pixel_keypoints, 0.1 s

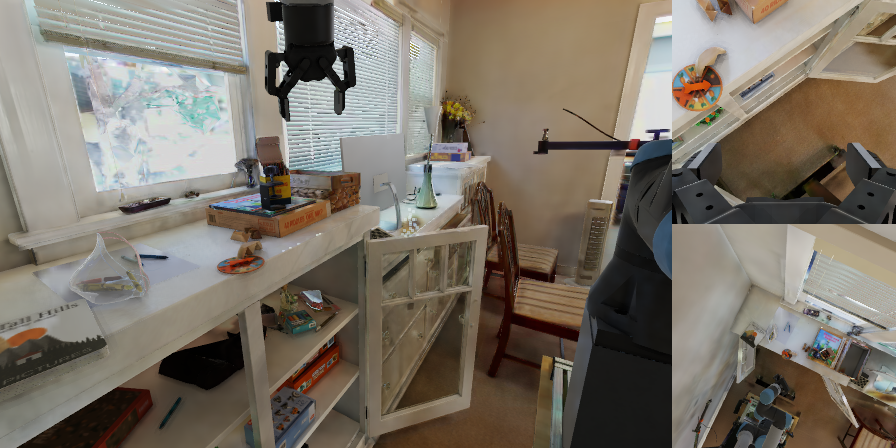R -39 -189 556, 0 81 59, 93 -22 29, 85. Camera 270, -4 -96 -28

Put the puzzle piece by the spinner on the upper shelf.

R398232379370360415437351430
